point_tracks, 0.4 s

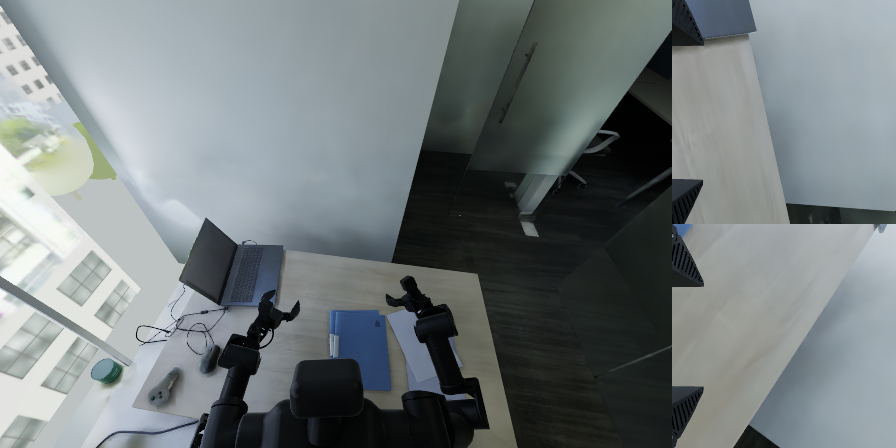R 265 300 1268, -31 -3 95, 85 -47 26, 85. L -210 310 1245, 31 -39 86, 92 36 -17, 108. Camera 1254, 1 -68 -74
0: (410.2, 298.6, 1.154)
1: (385.9, 297.3, 1.255)
2: (404.4, 285.0, 1.282)
10: (274.3, 313.0, 1.142)
11: (301.1, 300.8, 1.234)
12: (275.3, 289.0, 1.256)

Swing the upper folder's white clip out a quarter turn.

0: (407.6, 305.3, 1.144)
1: (386.2, 306.8, 1.245)
2: (399.0, 293.6, 1.270)
10: (281.3, 319.0, 1.126)
11: (309.3, 312.6, 1.215)
12: (286.3, 294.9, 1.245)
